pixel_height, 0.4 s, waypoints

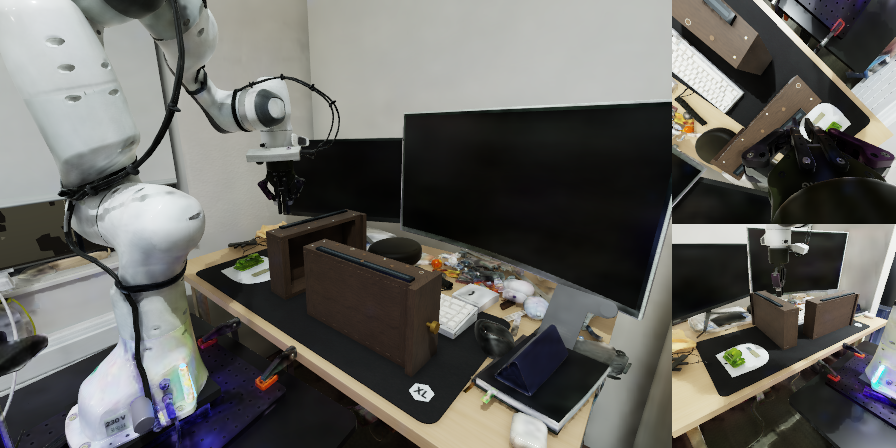R -155 239 936, 2 100 -3, -100 2 8, 19. Camera 488, -1 29 96, 100 3 0

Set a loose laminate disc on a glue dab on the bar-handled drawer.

R293215234503479502501
